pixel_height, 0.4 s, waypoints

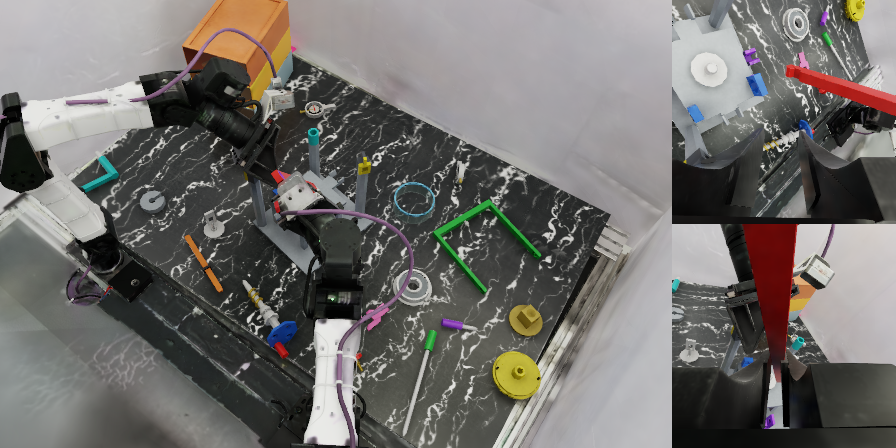R -60 768 555, -50 -9 86, 80 -43 42, 10. L -106 857 634, 77 61 -16, 28 -57 -77, 34. Camera 1105, 1 85 53, 100 -1 0

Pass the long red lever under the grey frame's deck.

R295183335499499498490 L269176257428491541501
